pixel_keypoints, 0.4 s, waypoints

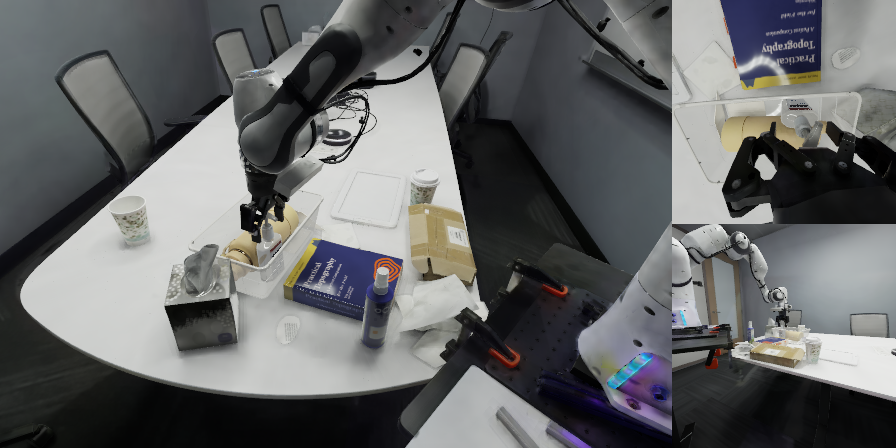R -153 16 847, -3 82 58, -43 51 -74, 87. Camera 641, 3 -81 -58

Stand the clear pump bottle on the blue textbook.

R428441497438502472427518526
